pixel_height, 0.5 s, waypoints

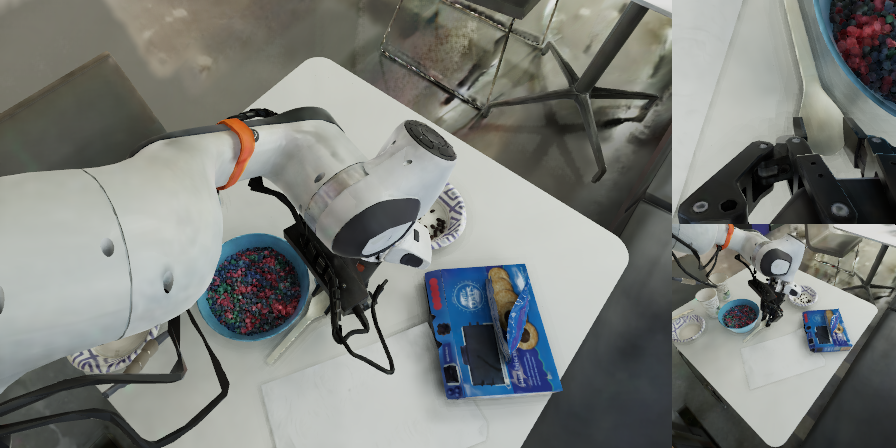R -18 684 211, -36 90 -25, -58 0 82, 33. Camera 702, 0 89 46, 100 0 0

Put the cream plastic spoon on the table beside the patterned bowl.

R336306024499500499467
